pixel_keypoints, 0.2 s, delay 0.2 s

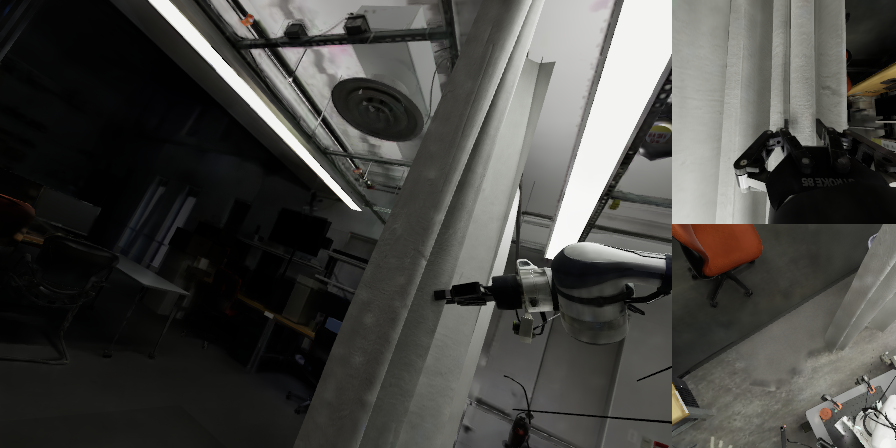R 246 173 783, -89 18 42, -45 -37 -81, 49. Camera 462, 39 -90 20

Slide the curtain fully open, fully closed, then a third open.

R660604532606612507604608549
